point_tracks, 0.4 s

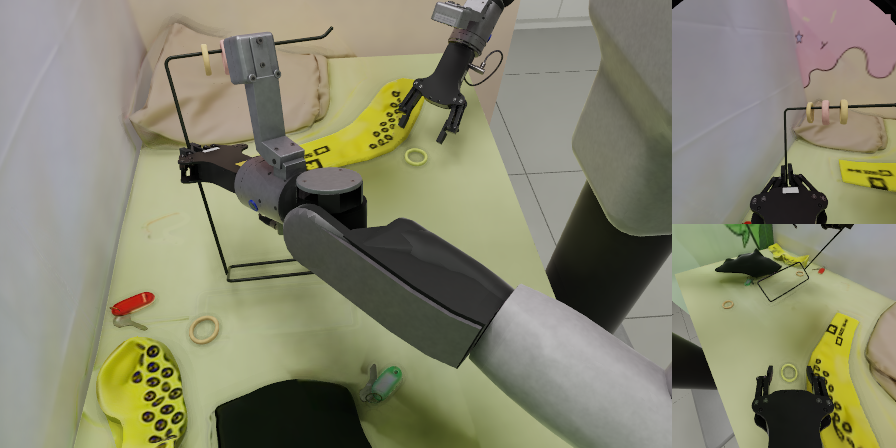R 140 -156 900, -44 89 7, -81 -43 40, 61. L -179 -88 690, -68 -30 67, 73 -32 60, 4. Camera 635, -1 -66 -75
0: (457.7, 58.7, 0.891)
1: (446.0, 136.5, 0.883)
2: (401.8, 118.1, 0.916)
10: (245.8, 175.9, 0.609)
11: (199.0, 149.9, 0.697)
12: (181.4, 154.7, 0.682)

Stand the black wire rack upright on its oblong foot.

0: (457.6, 58.8, 0.891)
1: (445.8, 136.7, 0.883)
2: (401.7, 118.2, 0.916)
10: (243.9, 190.1, 0.621)
11: (179.8, 151.1, 0.684)
12: (167.0, 158.9, 0.673)
